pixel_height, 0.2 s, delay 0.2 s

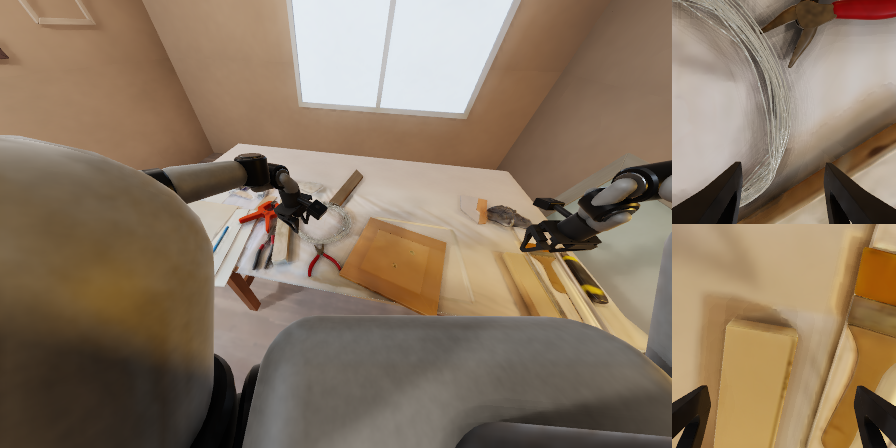R 574 424 320, 0 99 16, 100 0 -1, 77. L -110 434 414, 12 99 -8, -53 0 -85, 44. Base. Camera 501, 0 72 70, 100 -1 0

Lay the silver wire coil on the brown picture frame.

R539248077500500500499 L304233035501502501501 B500500500
